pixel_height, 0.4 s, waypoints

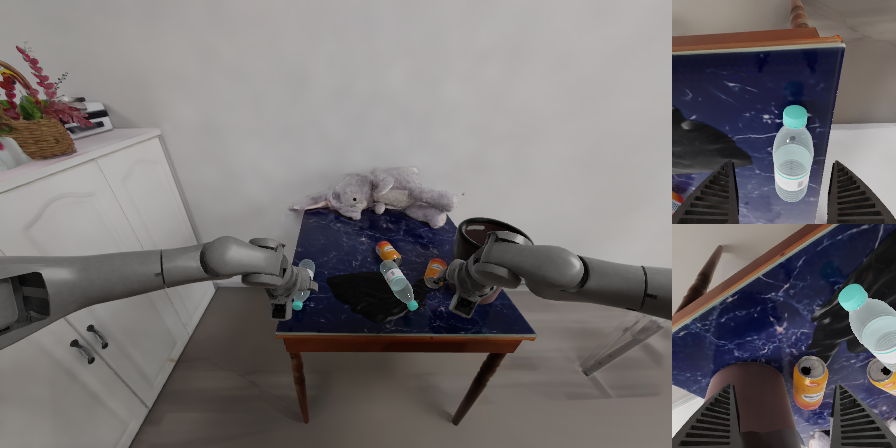R 357 552 514, 21 80 57, -85 -14 51, 95. L -112 582 536, 6 81 58, -100 2 8, 94. Base. Camera 696, 0 54 84, 100 0 0

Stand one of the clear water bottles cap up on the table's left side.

R456287144500500500501 L300288114500500500501 B520502499
